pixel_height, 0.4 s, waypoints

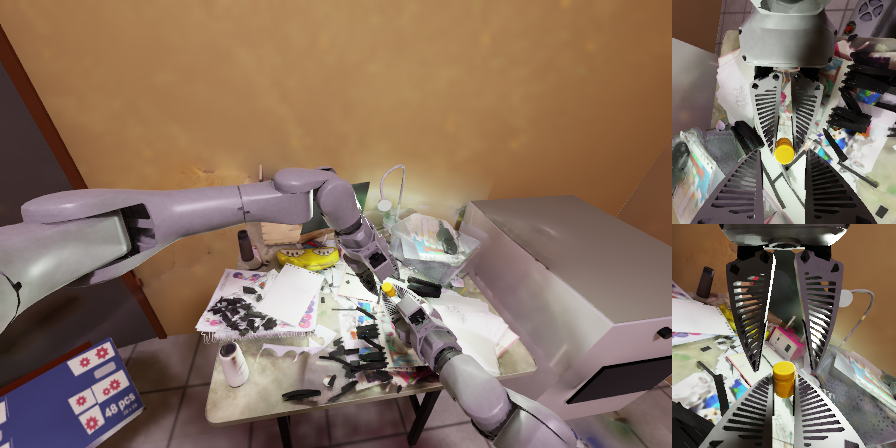R 156 548 502, -24 28 93, 81 -47 36, 26. L 139 516 502, 44 88 19, -80 47 -37, 59. Base. Camera 648, 1 55 83, 100 -2 0

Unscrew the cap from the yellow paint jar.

R391292100500500500474 L386284129500501501501 B499500500
